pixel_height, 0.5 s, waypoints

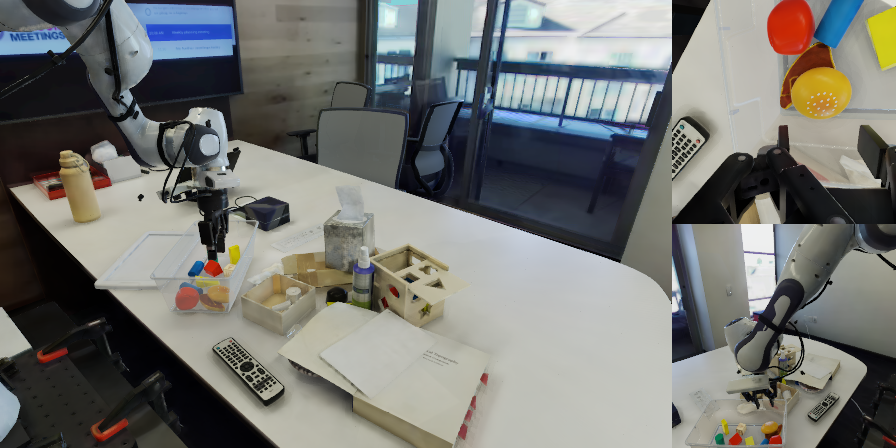R -303 508 899, -1 98 -21, 8 21 97, 54. Camera 649, 0 43 90, 100 1 0

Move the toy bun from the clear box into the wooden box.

R215255140495495502499
